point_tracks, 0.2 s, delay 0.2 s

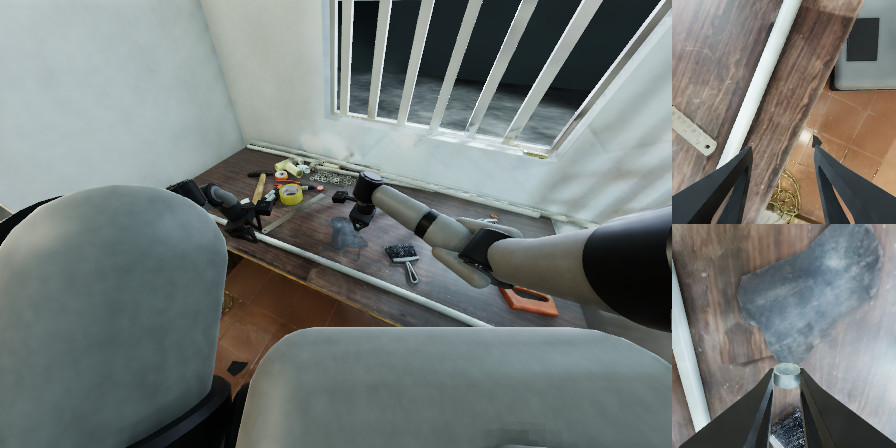R 77 8 733, -15 63 76, 44 -64 62, 20. L -252 33 672, 34 65 68, -2 73 -69, 50. Base. Camera 622, 0 -70 -72
0: (367.3, 201.6, 0.641)
1: (356.0, 230.2, 0.720)
2: (360.4, 222.6, 0.745)
10: (231.1, 207.9, 0.591)
11: (253.6, 243.0, 0.648)
12: (259.6, 226.4, 0.696)
base: (0.000, 0.000, 0.000)

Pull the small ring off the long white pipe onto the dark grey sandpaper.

0: (367.3, 201.6, 0.641)
1: (357.1, 228.2, 0.726)
2: (359.3, 224.5, 0.739)
10: (231.3, 207.9, 0.591)
11: (253.6, 243.1, 0.648)
12: (259.7, 226.3, 0.696)
base: (0.017, 0.009, 0.038)
